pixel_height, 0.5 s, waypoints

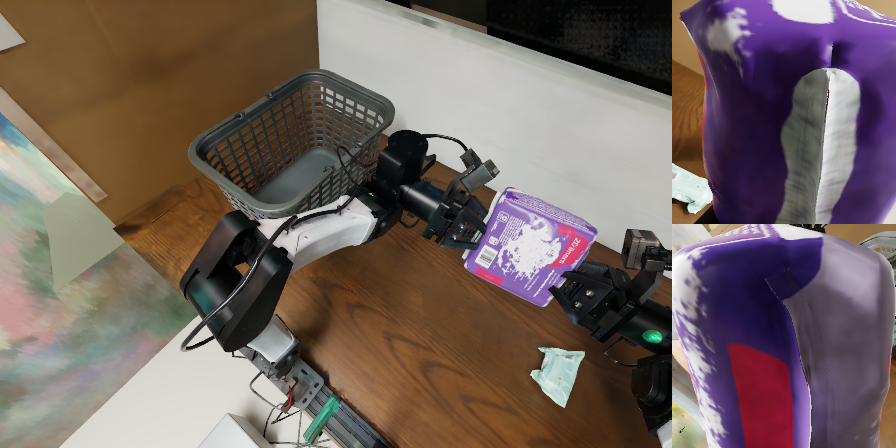R 288 403 199, -79 1 62, 55 48 69, 29. L 233 407 246, 77 1 -63, -55 -48 -68, 37. Camera 755, 0 83 56, 100 0 0

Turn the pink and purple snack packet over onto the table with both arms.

R545268350400501579488 L495240351402498579479
